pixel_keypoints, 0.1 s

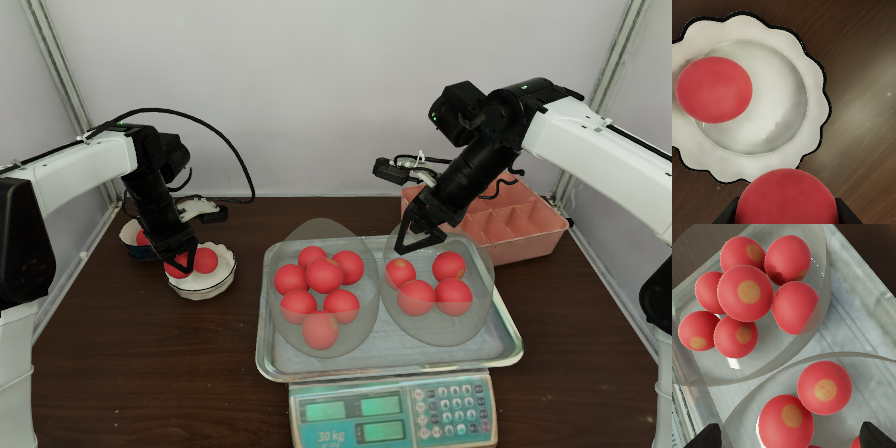R 112 18 646, -54 66 53, 41 -34 85, 79. L -285 66 784, 11 77 63, 62 45 -65, 51. Camera 657, 0 -77 -64

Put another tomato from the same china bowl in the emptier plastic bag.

R621433423533514400563507423 L303463392361541417350509420
